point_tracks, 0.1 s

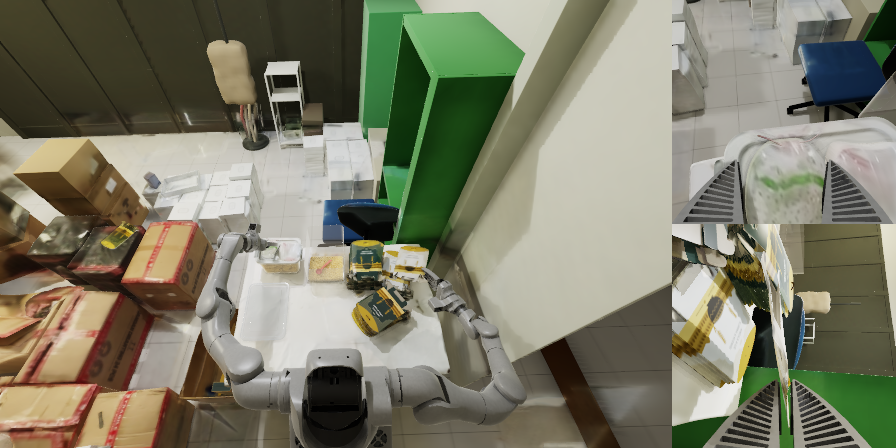R 434 232 1363, -40 -57 72, -11 -75 -65, 11. L -366 106 1493, 16 9 98, 98 7 -17, 85. Camera 1388, -2 -63 -78
0: (440.7, 289.1, 1.277)
1: (424.1, 273.1, 1.373)
2: (424.7, 269.1, 1.354)
10: (258.2, 243.3, 1.375)
11: (277.2, 244.6, 1.484)
12: (258.8, 243.0, 1.501)

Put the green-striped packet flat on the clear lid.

0: (435.6, 293.4, 1.263)
1: (420.3, 275.8, 1.358)
2: (421.0, 272.1, 1.338)
10: (258.5, 243.6, 1.377)
11: (277.5, 244.9, 1.486)
12: (258.9, 243.2, 1.504)
